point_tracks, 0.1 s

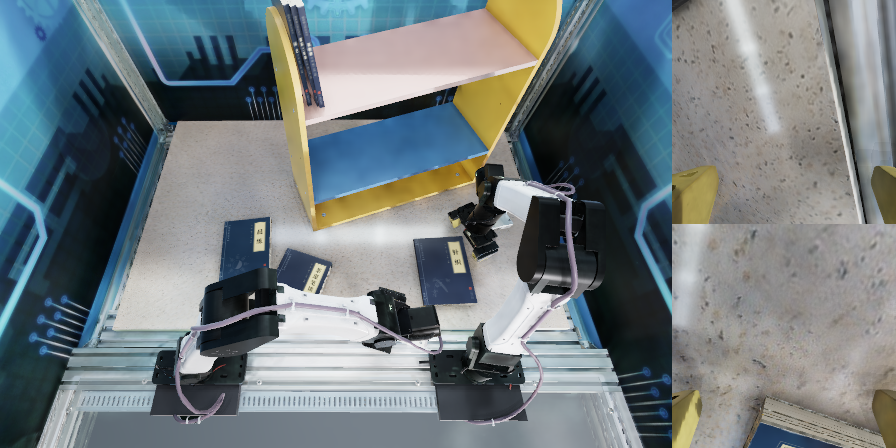R 347 41 935, 0 45 89, 39 82 -41, 87. L 112 218 819, 14 13 98, -26 96 -9, 79. Camera 849, -1 -50 -86
0: (482.4, 218.7, 0.828)
1: (454.8, 223.0, 0.957)
2: (476.5, 256.6, 0.913)
10: (383.6, 324.5, 0.701)
11: (378.5, 337.8, 0.814)
12: (389.2, 296.2, 0.823)

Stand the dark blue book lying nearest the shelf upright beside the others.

0: (483.3, 223.2, 0.829)
1: (455.0, 230.4, 0.957)
2: (477.5, 263.7, 0.906)
10: (384.1, 326.2, 0.716)
11: (377.7, 339.5, 0.829)
12: (388.6, 298.5, 0.839)
